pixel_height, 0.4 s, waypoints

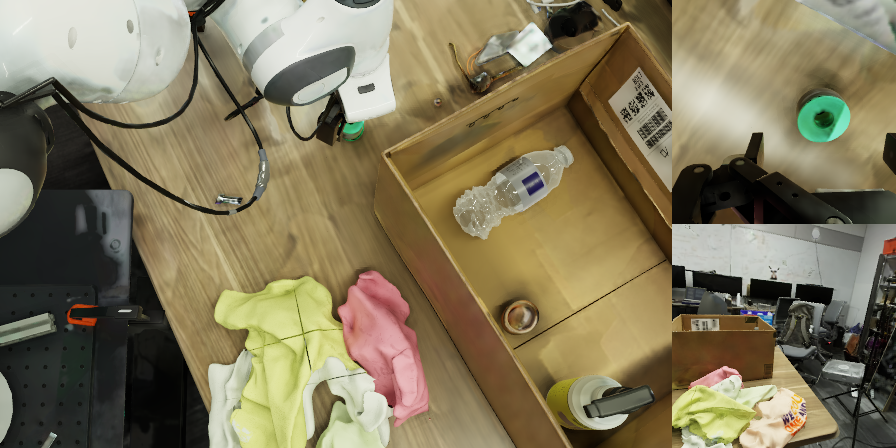R 21 1011 433, 0 100 0, 50 0 87, 84. Camera 1089, 0 97 25, 100 0 0

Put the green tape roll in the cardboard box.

R348127024500500501501
